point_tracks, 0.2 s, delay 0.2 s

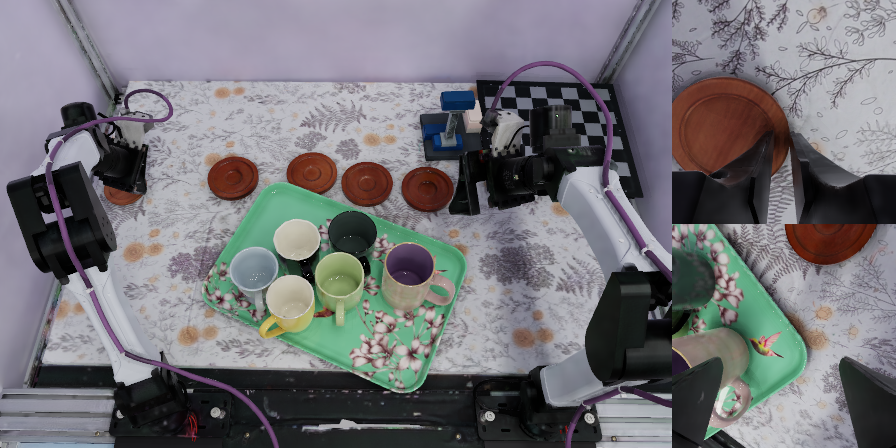R 241 -40 937, -48 1 88, 86 -18 47, 89. L -417 -82 1132, 20 4 98, 94 29 -20, 11. Camera 948, -2 -51 -86
0: (527.3, 197.6, 0.832)
1: (449.5, 206.1, 0.912)
2: (495.4, 196.1, 0.963)
10: (103.8, 178.0, 1.014)
11: (145.5, 187.3, 1.129)
12: (132.8, 183.3, 1.135)

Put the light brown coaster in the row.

0: (527.3, 197.6, 0.832)
1: (449.4, 206.1, 0.911)
2: (495.3, 196.1, 0.963)
10: (100.7, 170.3, 0.994)
11: (140.6, 176.5, 1.111)
12: (132.3, 173.6, 1.114)
